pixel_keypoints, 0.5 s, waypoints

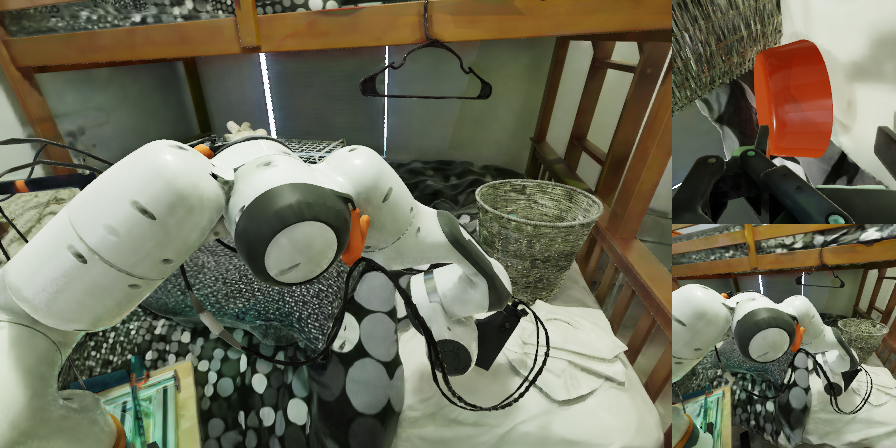R 320 202 860, 39 -6 92, -41 89 23, 78. Camera 669, -6 -87 -48

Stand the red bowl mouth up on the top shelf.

R630630526635584529620631525
